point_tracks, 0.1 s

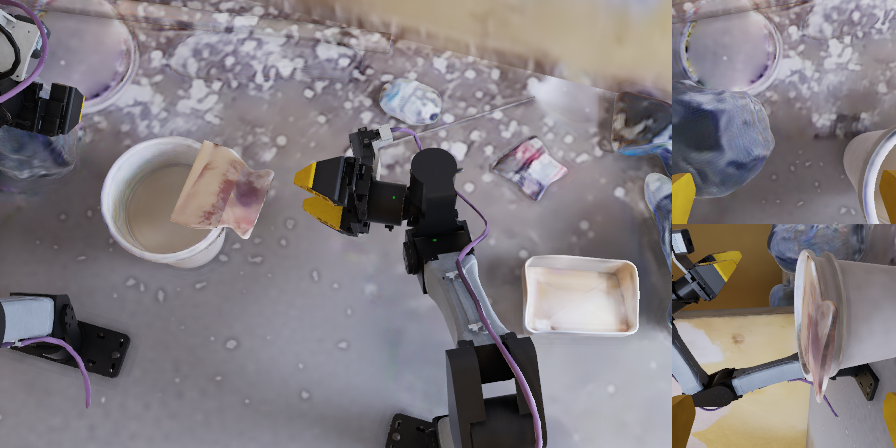R -38 -43 1131, -98 -14 13, 8 30 95, 93. L -392 -170 1084, 13 -19 97, 96 28 -7, 93. Camera 1303, 0 -28 -96
0: (395.5, 204.2, 1.116)
1: (302.6, 177.0, 1.077)
2: (312.1, 205.4, 1.185)
10: (-16.1, 97.5, 0.968)
11: (74.6, 104.8, 1.080)
12: (-6.5, 81.8, 1.089)

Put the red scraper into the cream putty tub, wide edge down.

0: (387.6, 202.6, 1.117)
1: (296.3, 178.2, 1.068)
2: (300.8, 204.1, 1.177)
